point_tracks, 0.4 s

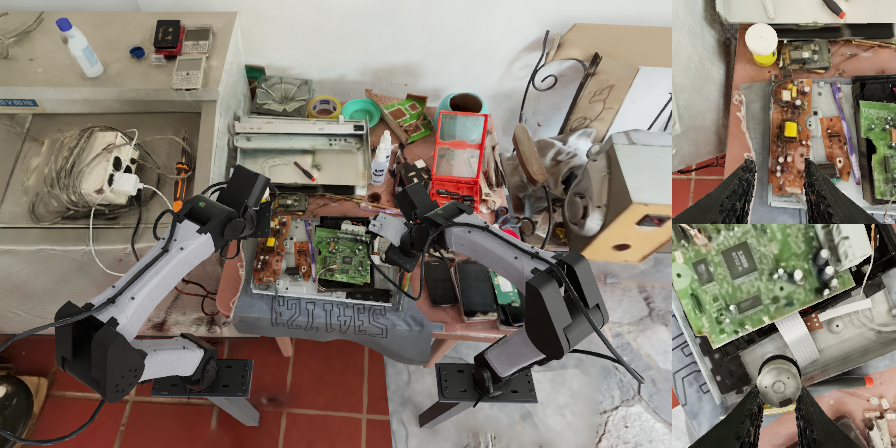R 131 79 971, -33 36 87, 48 -73 48, 23. L -179 -8 905, 1 -3 100, 100 5 -1, 34. Camera 964, 1 -53 -85
0: (417.3, 241.0, 0.867)
1: (387.9, 264.6, 0.961)
2: (395.4, 250.6, 0.982)
10: (240.6, 221.6, 0.785)
11: (266.2, 220.9, 0.905)
12: (241.6, 219.6, 0.905)

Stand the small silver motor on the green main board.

0: (388.2, 225.8, 0.845)
1: (360.4, 251.8, 0.937)
2: (365.8, 242.6, 0.952)
